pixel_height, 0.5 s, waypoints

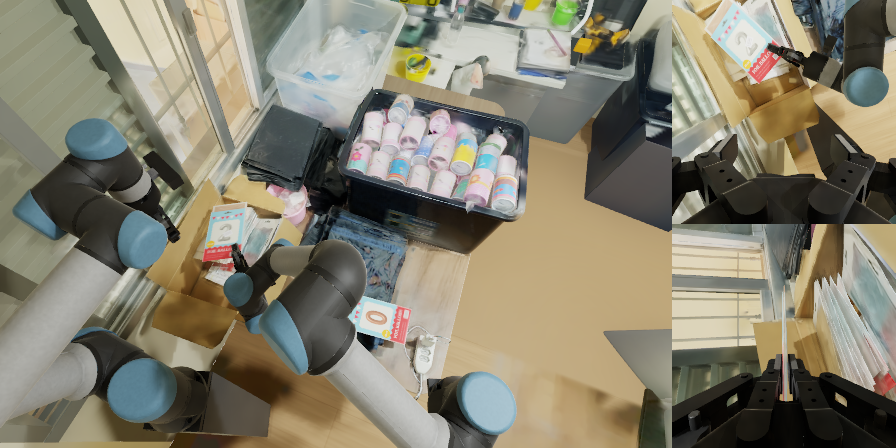R -322 1110 541, -40 22 89, 11 98 -19, 5. L -387 742 420, -2 100 1, 73 2 -68, 85. Camera 1362, 0 87 50, 100 0 0

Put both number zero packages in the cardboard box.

R233257247501503494495 L163226620500500500501
